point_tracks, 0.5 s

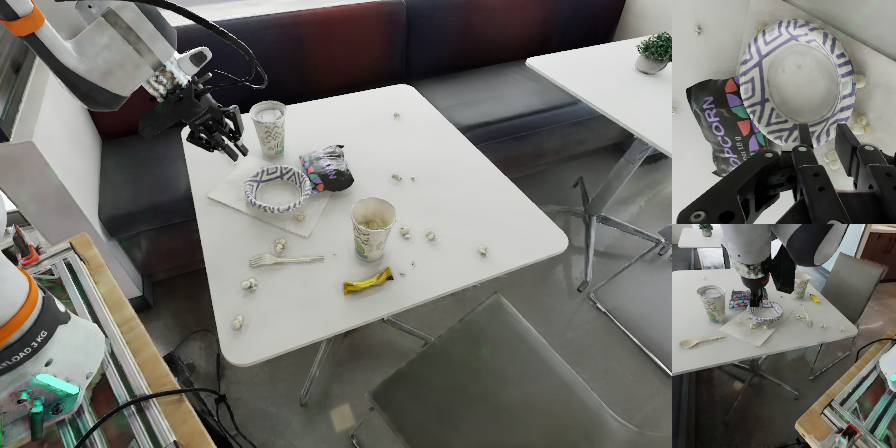R -212 -155 795, 51 59 62, -86 32 39, 24. Camera 624, 1 -66 -75
0: (196.8, 108.4, 0.720)
1: (245.8, 148.1, 0.786)
2: (230.5, 156.2, 0.803)

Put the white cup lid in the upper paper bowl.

0: (232.9, 63.1, 0.732)
1: (266.6, 113.4, 0.812)
2: (248.7, 116.6, 0.824)
